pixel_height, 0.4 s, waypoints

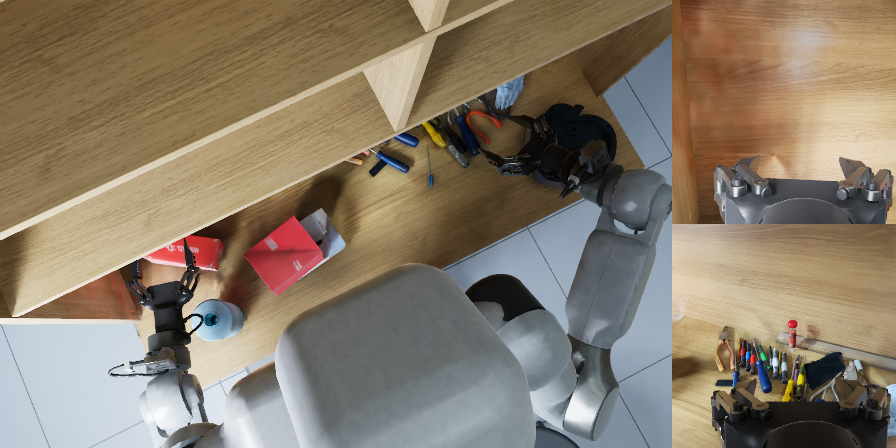R 312 1115 364, -60 60 54, 67 1 74, 89. L -326 1097 142, -20 20 96, 98 -4 21, 89. Camera 1326, 0 99 16, 100 0 0

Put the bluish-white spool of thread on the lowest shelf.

L192320194509531489500
